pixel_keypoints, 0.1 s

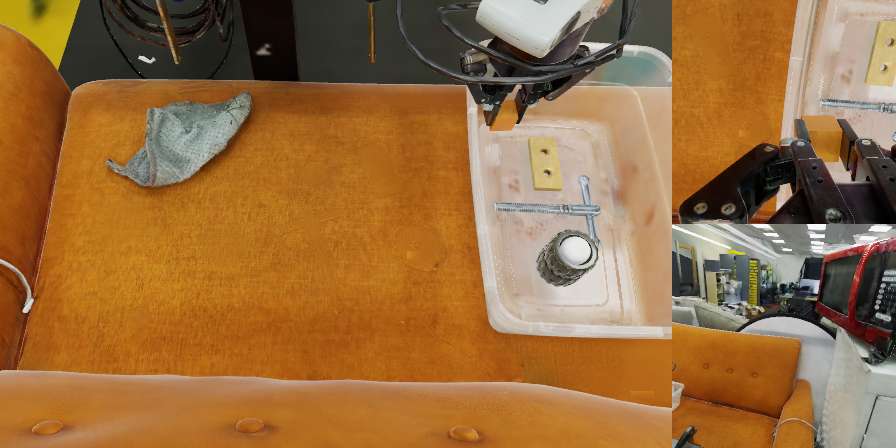R 191 -129 599, 1 42 91, 100 -4 1, 25. Camera 675, 0 -45 -89

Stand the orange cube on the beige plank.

R784171524723292521741293520
